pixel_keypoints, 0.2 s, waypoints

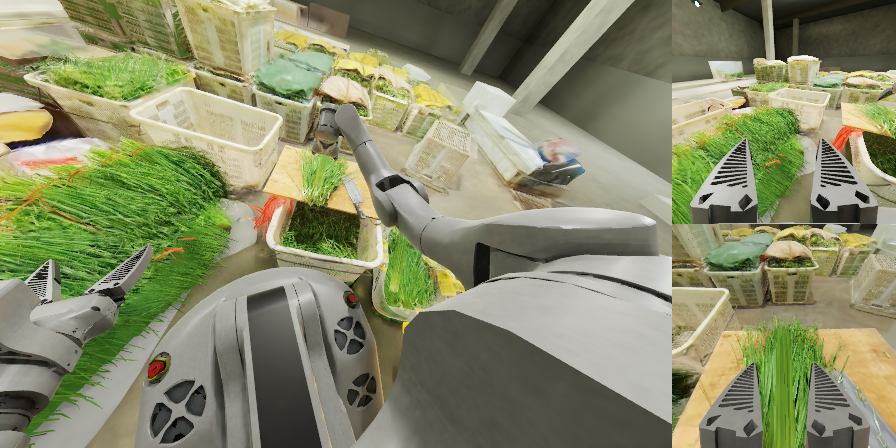R -52 -321 880, -10 -8 99, 97 21 11, 94. L -445 65 361, -44 -51 74, 89 -17 42, 119. Base. Head -25 54. Camera 959, 22 -60 -77

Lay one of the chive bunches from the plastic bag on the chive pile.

R495377457480383462508395462 L231630501315538497218564504 E500500
